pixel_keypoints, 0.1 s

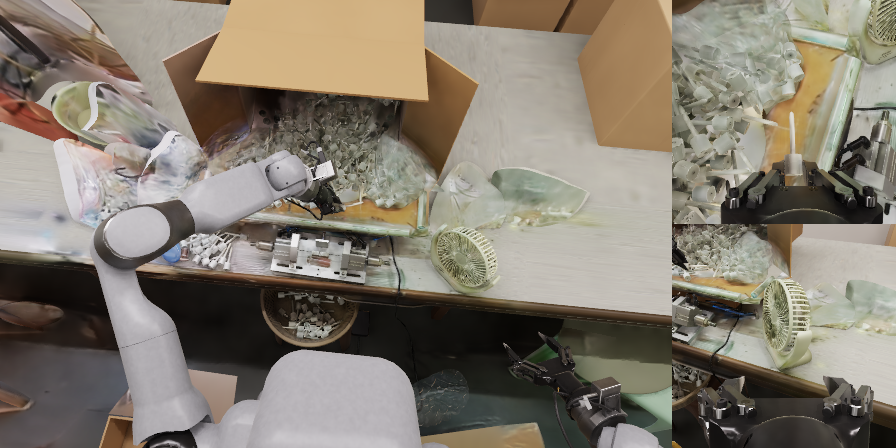R 424 263 970, -25 -42 87, 96 -23 16, 88. L 15 -46 1192, 44 21 87, 25 90 -35, 18. Camera 1193, 2 -47 -88

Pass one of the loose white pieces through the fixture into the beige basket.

L485459495507482497505470493
